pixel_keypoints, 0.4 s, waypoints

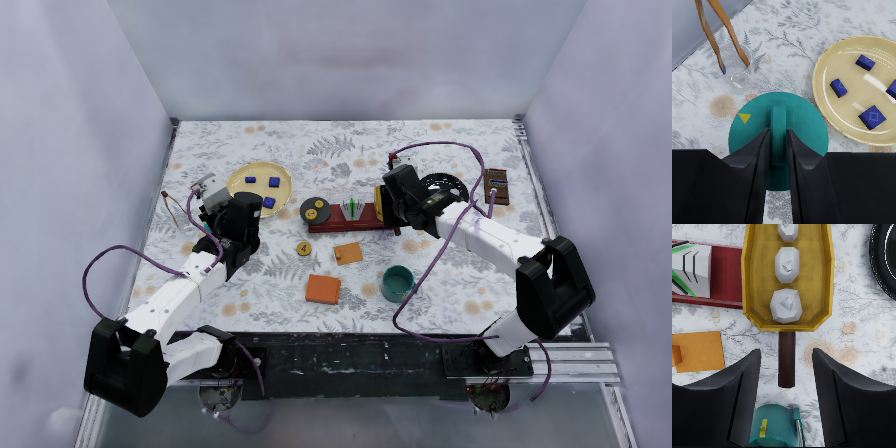R 151 -24 982, -9 -18 98, 99 -14 6, 41. L -277 -15 933, -57 -43 70, 78 -55 30, 12. Camera 968, -2 -50 -87

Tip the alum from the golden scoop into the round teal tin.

R572510529549498526570494525 L404525500388487498381494502
